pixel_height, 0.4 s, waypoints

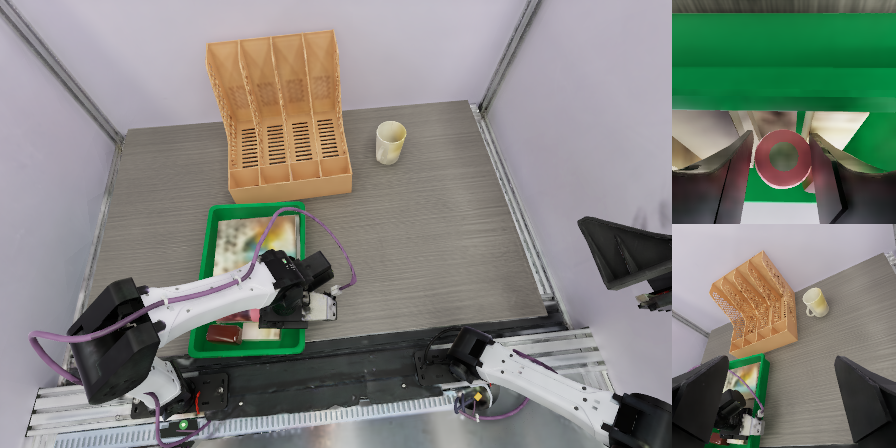R 306 347 168, -16 5 99, 85 52 11, 89. L -164 783 183, -13 99 0, 2 1 -100, 43. Camera 826, -2 89 46, 100 2 0

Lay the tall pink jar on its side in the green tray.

R618231480500500500500 L269312042499498494515
